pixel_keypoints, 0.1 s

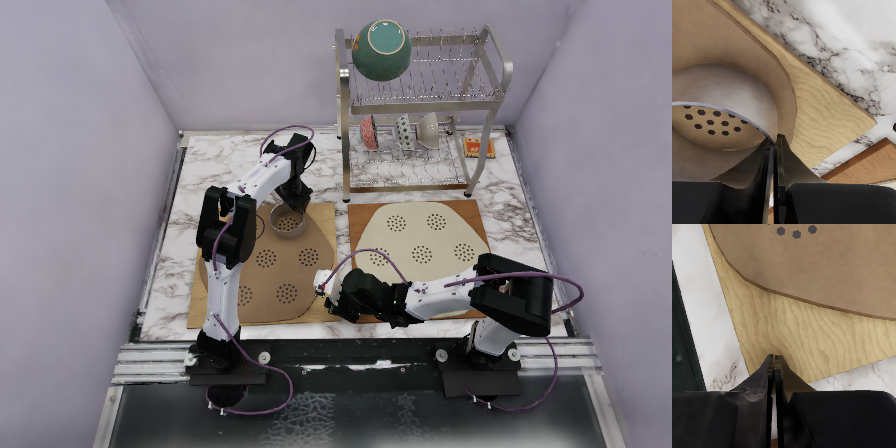R -12 222 958, -75 16 64, 24 -84 48, 0. L -105 -44 1080, -6 32 95, 75 -61 26, 4. Camera 972, 0 -50 -87

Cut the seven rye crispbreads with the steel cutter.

R537632512502640517503630517 L463460518464484514461488516
